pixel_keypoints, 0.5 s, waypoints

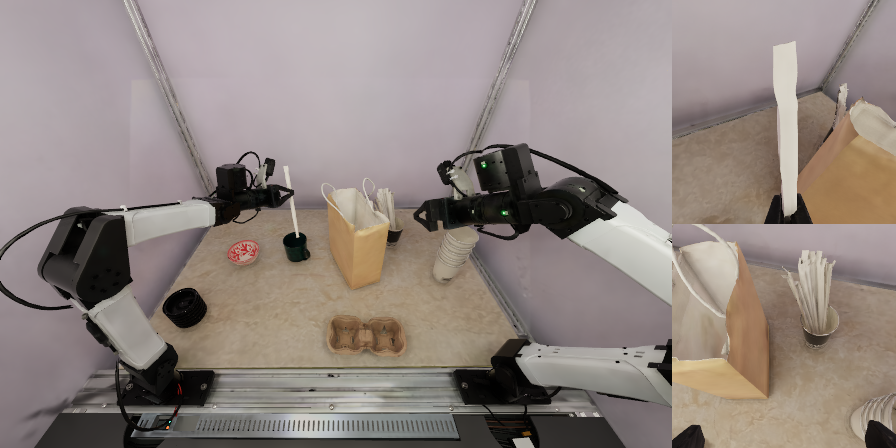R 240 -27 542, -33 0 95, 93 -16 32, 94. L -152 -103 723, 72 -24 65, 68 12 -72, 5. Camera 663, 0 -77 -64

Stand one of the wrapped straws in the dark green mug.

R681482512615503538660499494 L419449606452446605450447594
